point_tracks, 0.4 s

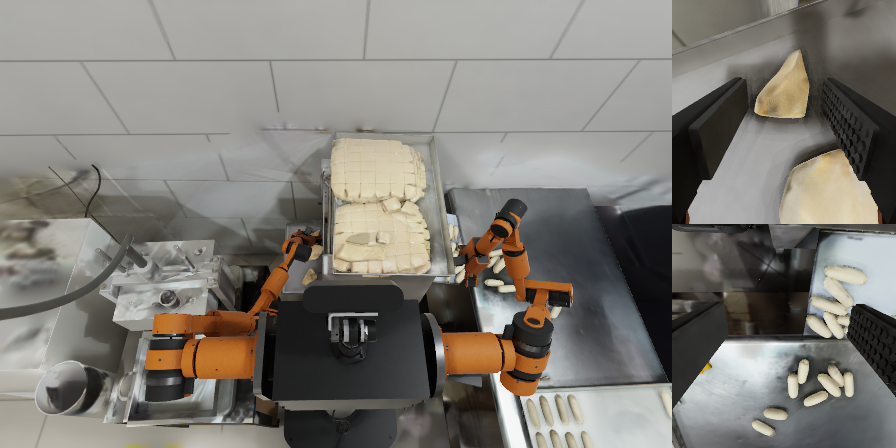R 406 162 1224, -3 46 89, -3 -89 46, 72. L -100 50 1661, 24 -10 97, 91 36 -19, 48. Camera 1492, 1 -50 -87
0: (472.5, 259.7, 1.117)
1: (462.2, 287.1, 1.202)
2: (457.2, 260.4, 1.245)
10: (304.9, 239.0, 1.545)
11: (320.5, 238.1, 1.654)
12: (306.7, 232.5, 1.667)

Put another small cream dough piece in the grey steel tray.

0: (473.1, 259.9, 1.117)
1: (462.9, 287.3, 1.202)
2: (457.8, 260.6, 1.245)
10: (304.3, 232.6, 1.527)
11: (320.0, 232.9, 1.637)
12: (305.9, 227.2, 1.650)
